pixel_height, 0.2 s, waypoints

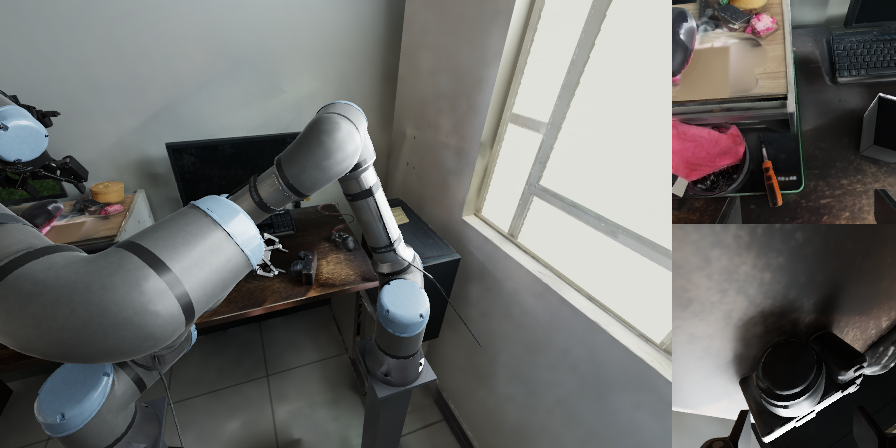R -171 676 801, 74 61 30, 6 -50 87, 69. L -628 334 637, -15 88 44, 96 2 29, 87. Camera 760, 0 55 84, 100 0 0

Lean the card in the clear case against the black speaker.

R282259098501501501518
